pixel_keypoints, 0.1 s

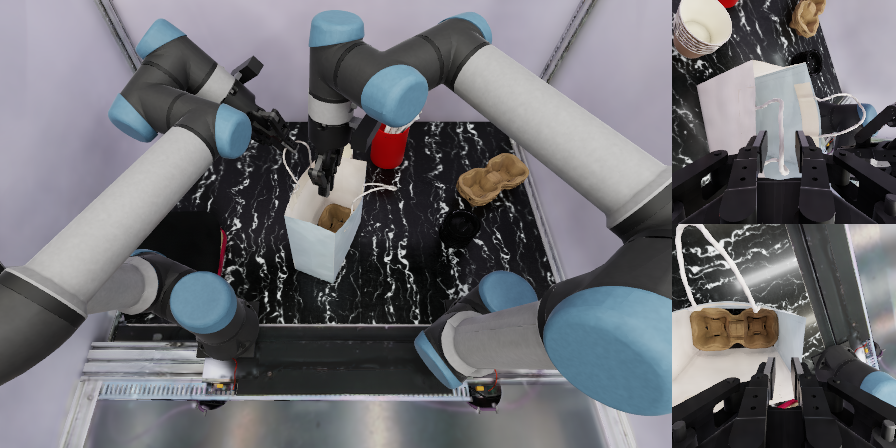R -19 -76 738, -7 68 73, -36 66 -66, 16. L -104 -163 785, 67 49 55, 63 1 -77, 26. Camera 941, 0 -52 -86

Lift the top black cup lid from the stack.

R539336453534411465526432452 L399321491457375477438383506
